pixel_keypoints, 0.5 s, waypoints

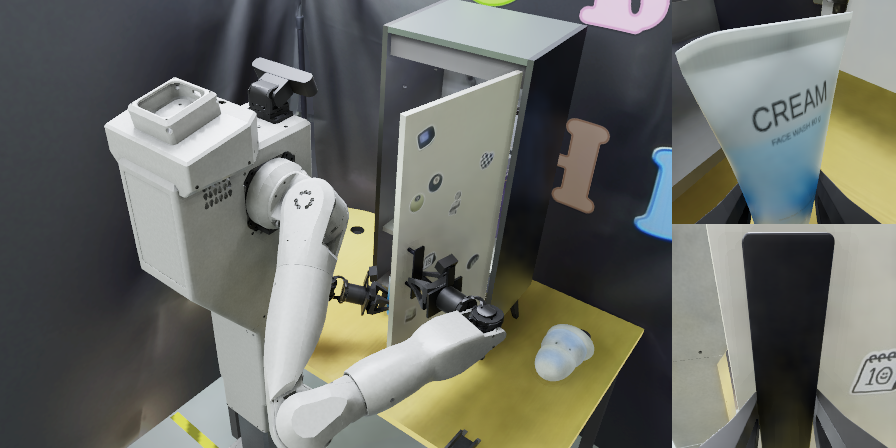R 187 127 1499, -60 -40 69, 80 -34 50, 31. L 170 234 1946, 97 22 13, -2 57 -82, 36. Camera 1461, 0 -83 -56

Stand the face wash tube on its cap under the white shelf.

R618621500577587505583583495 L552578508591587523585573519
